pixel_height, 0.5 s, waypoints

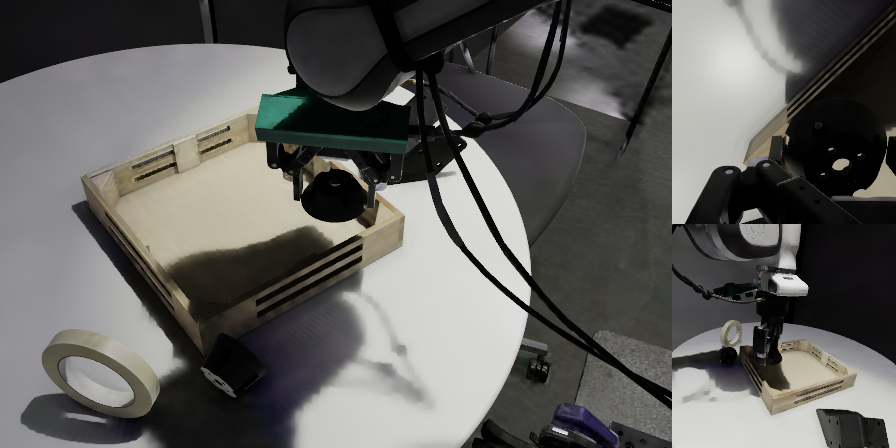R -2 540 618, -2 100 2, -99 -2 15, 73. Camera 650, 0 68 73, 100 0 0

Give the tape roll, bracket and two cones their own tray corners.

R302218028498508498460
